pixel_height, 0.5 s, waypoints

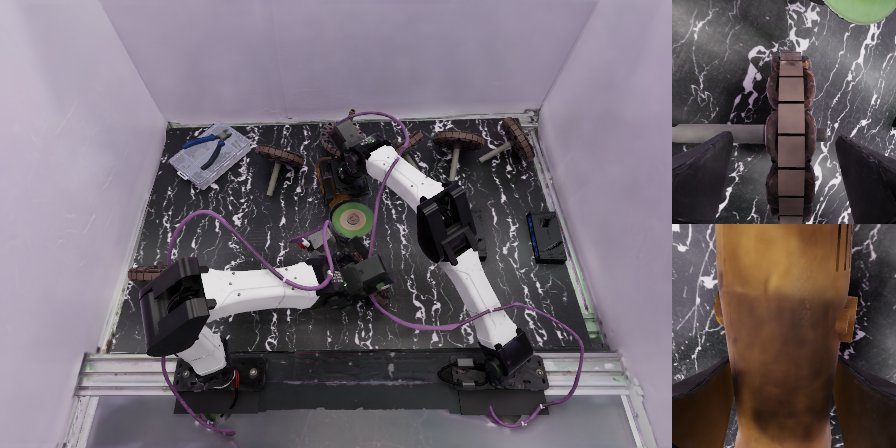R -21 919 623, -35 90 26, 91 27 31, 66. L 25 854 371, 6 72 69, 77 -47 43, 76. Camera 951, -3 86 51, 100 3 0

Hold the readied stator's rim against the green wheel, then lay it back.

R339199028499500499458 L361275097502500499479
